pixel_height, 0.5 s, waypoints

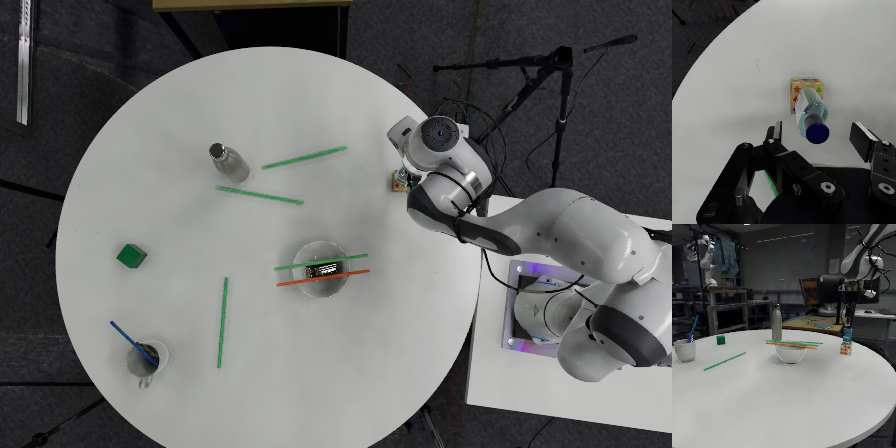R 187 1222 242, -1 100 1, -6 1 -100, 74. Camera 1389, 0 100 9, 100 0 0

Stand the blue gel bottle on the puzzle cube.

R415165238499500500514
